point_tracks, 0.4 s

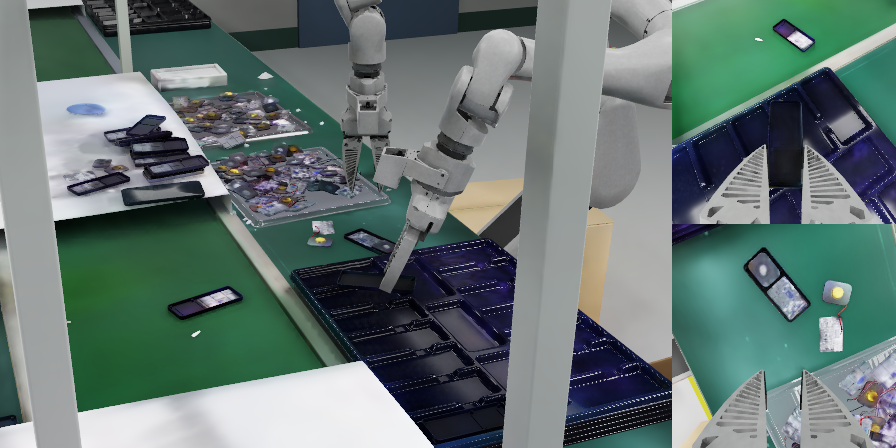R 62 -81 2076, 0 90 44, -100 1 -1, 49. L 89 84 1641, -37 82 44, 17 -40 90, 49. Camera 837, 0 -91 -40
0: (366.3, 130.4, 2.023)
1: (382.6, 184.7, 2.076)
2: (349.1, 185.0, 2.076)
10: (419.8, 214.4, 1.589)
11: (392.8, 265.9, 1.672)
12: (387.7, 284.8, 1.610)

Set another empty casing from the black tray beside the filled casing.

0: (362.5, 124.0, 2.053)
1: (378.4, 178.9, 2.101)
2: (345.3, 177.0, 2.110)
10: (413.1, 201.4, 1.634)
11: (389.0, 252.8, 1.716)
12: (380.8, 267.3, 1.664)
